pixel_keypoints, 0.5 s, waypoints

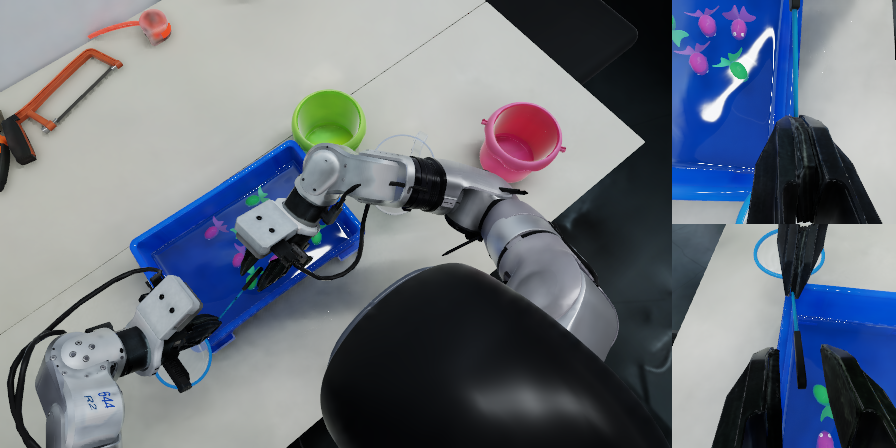R -102 66 576, -57 76 30, -73 -64 25, 25. L -158 127 581, 57 -9 82, 65 66 -38, 2. Camera 726, 0 -31 -95

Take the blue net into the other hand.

R469469500423587506412571496 L289694498381656501373641498
